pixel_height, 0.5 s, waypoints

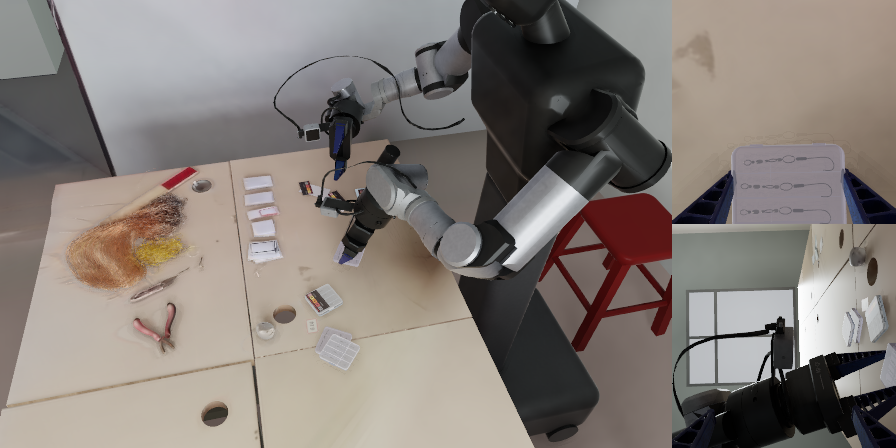R -3 840 1059, -22 0 -98, 0 100 0, 85. L 21 983 897, -41 90 14, 31 -1 95, 67. Camera 1014, 0 70 71, 100 0 0

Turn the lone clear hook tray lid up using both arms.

R335165174500500500501 L346256014500500499491
